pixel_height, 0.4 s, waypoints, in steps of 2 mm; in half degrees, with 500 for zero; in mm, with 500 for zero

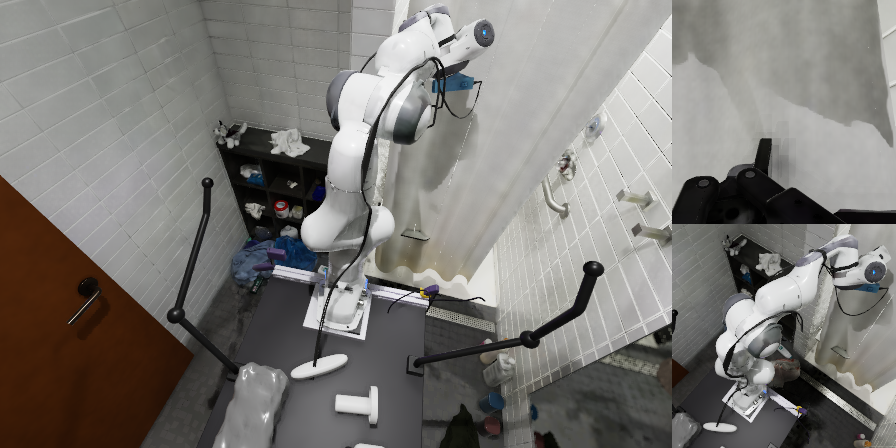R 343 456 1148, -13 61 78, -99 0 -17, 88. Camera 1424, 0 75 66, 100 0 0

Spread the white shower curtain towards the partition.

R428073484500503500500
